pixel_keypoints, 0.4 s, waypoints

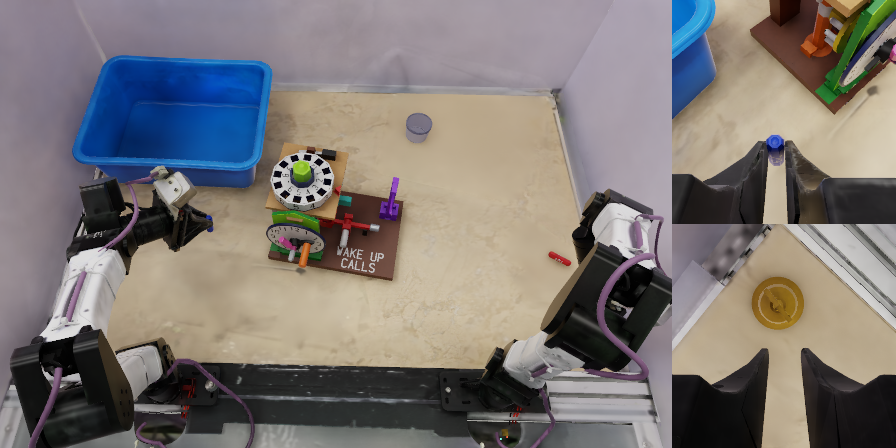R 473 167 903, 39 82 42, -77 54 -34, 23. L -250 -10 927, 72 -30 62, 61 70 -36, 13. Camera 963, 2 -47 -88

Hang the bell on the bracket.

R746557499768624491754644493 L310523500372499503368488498
